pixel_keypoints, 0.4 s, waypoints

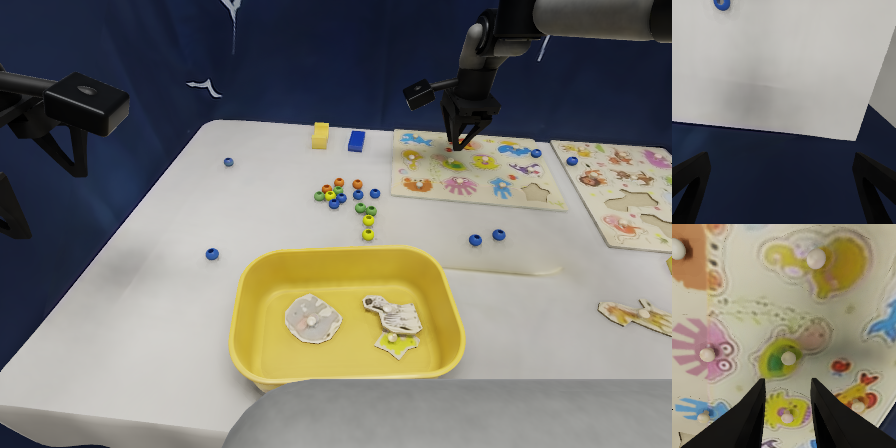R 222 -154 612, 0 70 72, -8 -72 69, 29. L -278 -28 321, 1 72 69, 0 69 -72, 90. Base. Camera 390, 0 -70 -72

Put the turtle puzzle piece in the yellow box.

R633310550620413541611388545 L126263500175518500246410500 B500500500
